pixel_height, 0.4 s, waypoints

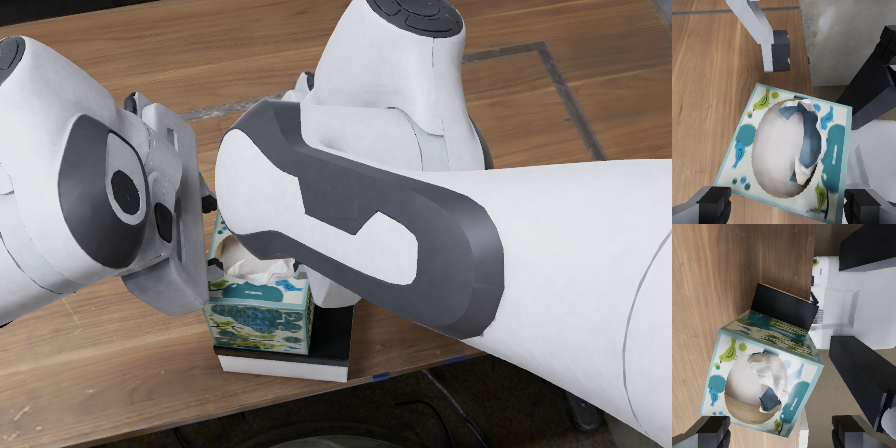R -38 613 351, -32 94 -7, 25 1 -97, 58. L -127 637 364, 40 91 7, 16 1 -99, 64. Camera 902, 0 86 51, 100 0 0

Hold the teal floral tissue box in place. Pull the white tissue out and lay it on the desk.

R289242280498506501501 L214233259499507498501
